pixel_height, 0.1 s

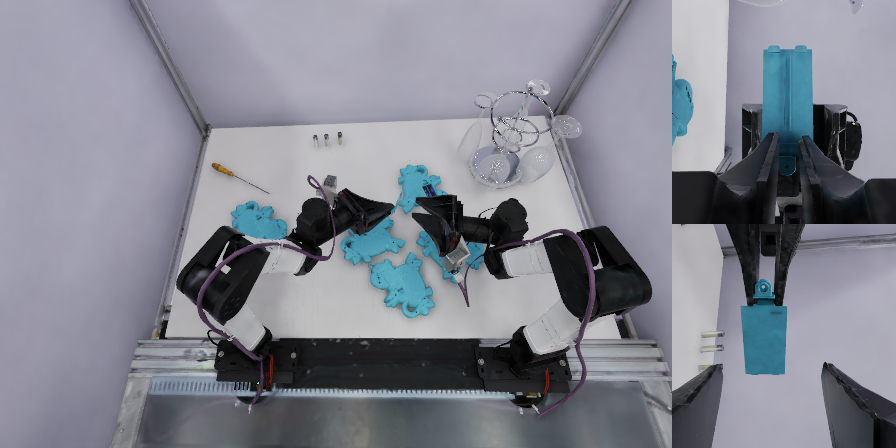R 145 752 448, -99 -2 16, 4 -100 7, 57. L 70 756 462, 82 9 57, 5 -99 9, 12. Camera 934, -6 87 49, 100 6 0

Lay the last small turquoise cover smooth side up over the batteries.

R419211179499500500501 L386208177500500500488
